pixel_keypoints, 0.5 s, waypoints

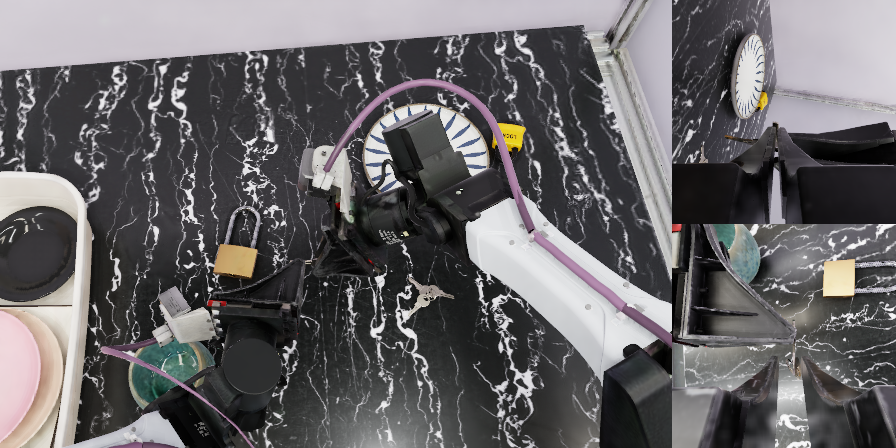R -19 43 742, -86 27 43, 6 -79 61, 18. L -54 56 749, 7 -79 61, 2 -61 -79, 5. Camera 847, -1 -42 -91

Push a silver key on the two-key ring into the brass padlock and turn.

R574511497484567499485532495 L444701499456560502457573497
